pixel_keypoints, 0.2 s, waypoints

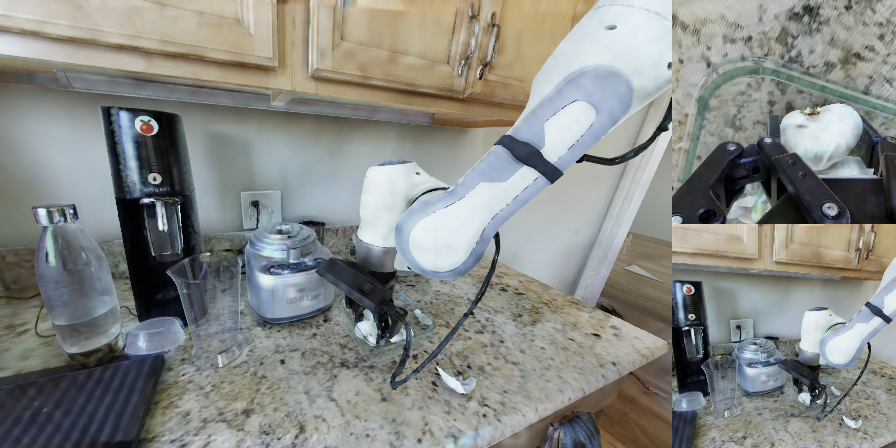R 68 226 505, -5 95 32, -67 -27 69, 55. Camera 389, 5 -95 -31

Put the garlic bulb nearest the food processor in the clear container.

R539587498540670525528657470
